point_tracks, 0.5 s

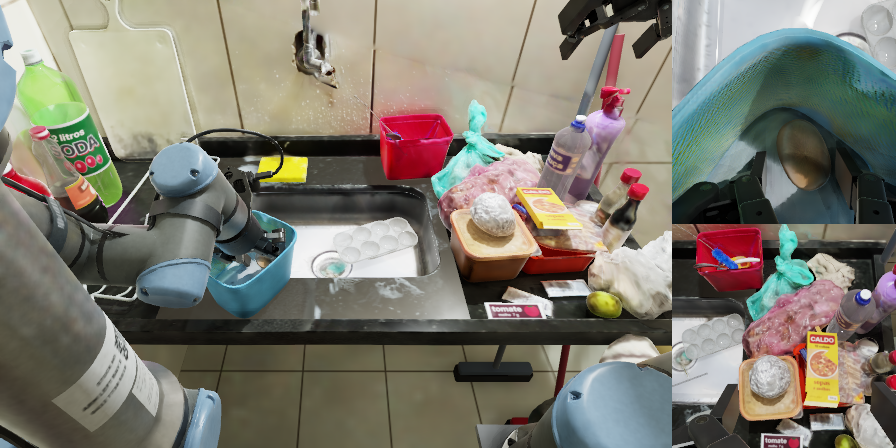R 335 -217 518, 1 31 95, 100 -2 0, 87. L -139 69 771, 17 44 88, 98 -16 -11, 49. Camera 613, -2 -73 -68
0: (672.1, -31.9, 0.404)
1: (556.7, 54.5, 0.518)
2: (640.8, 52.9, 0.518)
10: (238.6, 233.8, 0.665)
11: (280.2, 257.6, 0.767)
12: (245.3, 263.0, 0.775)

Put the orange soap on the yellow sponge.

10: (241.3, 238.7, 0.676)
11: (282.0, 261.6, 0.779)
12: (247.3, 266.9, 0.786)
